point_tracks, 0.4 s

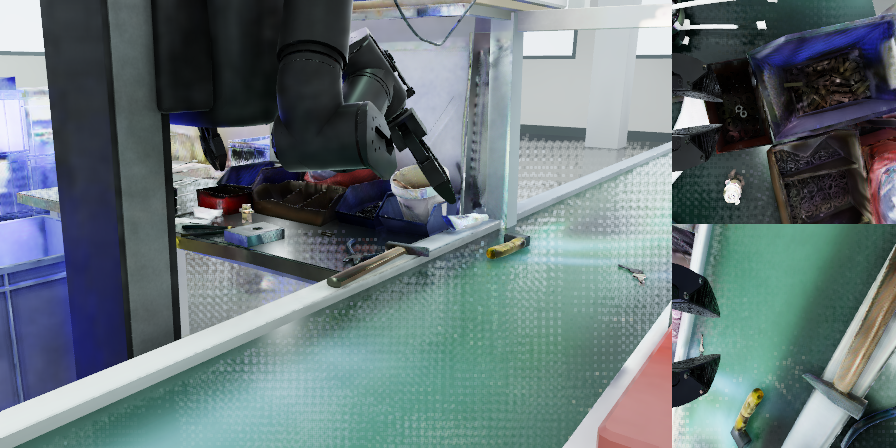R 198 -50 1121, 57 80 18, 11 -29 95, 38. L -298 -146 1645, 22 91 36, 58 17 -80, 23. Camera 364, 0 -97 -24
0: (412.1, 138.2, 1.100)
1: (451.2, 199.6, 1.093)
2: (449.3, 191.3, 1.148)
10: (205.0, 121.0, 1.602)
11: (222.5, 167.4, 1.628)
12: (215.2, 165.6, 1.662)

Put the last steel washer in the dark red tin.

0: (414.5, 138.6, 1.088)
1: (455.2, 200.0, 1.077)
2: (453.6, 192.3, 1.133)
10: (205.0, 121.0, 1.602)
11: (222.6, 167.4, 1.628)
12: (215.1, 165.6, 1.662)
